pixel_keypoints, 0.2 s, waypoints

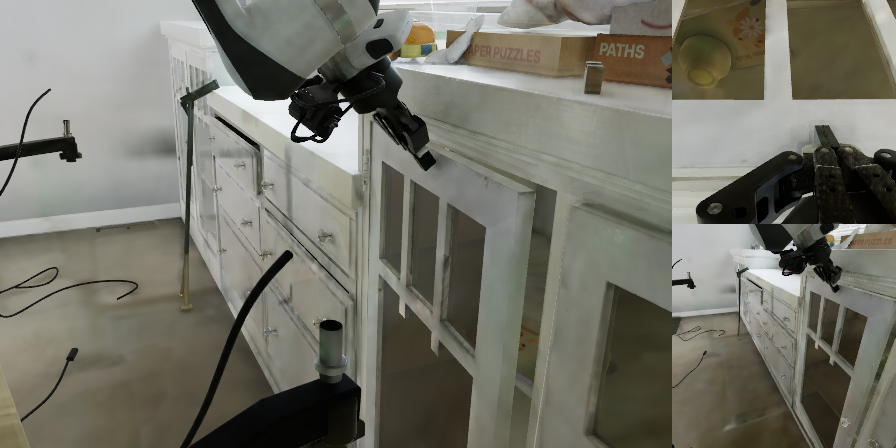R 124 -89 855, 58 68 45, -31 -32 89, 0. Camera 470, 0 -94 -33

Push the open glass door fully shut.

R546317519597416519589411519
